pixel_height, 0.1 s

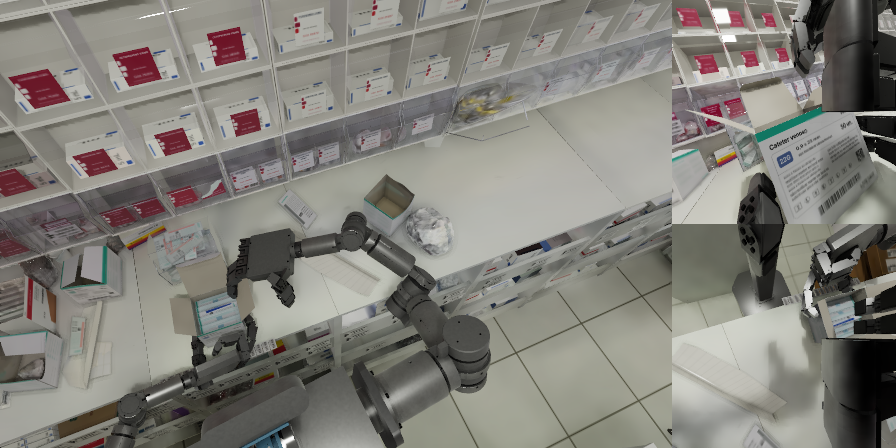R -178 1078 459, 20 97 -14, 70 -24 -67, 133, tips -103 -12 161, -190 -153 138, -170 -178 138, -51 -80 42, -35 -101 41. L -367 1225 390, -42 -4 91, 85 -36 37, 113, tips -104 19 158, -174 157 132, -142 170 142, -47 84 41, -29 104 40. Camera 1305, 0 85 53, 100 0 0

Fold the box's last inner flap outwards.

R283283258500500511507t500503501i495496496m495496497r500500499l500500500 L215331079499500500492t500500500i500500501m500500501r500500500l500500500
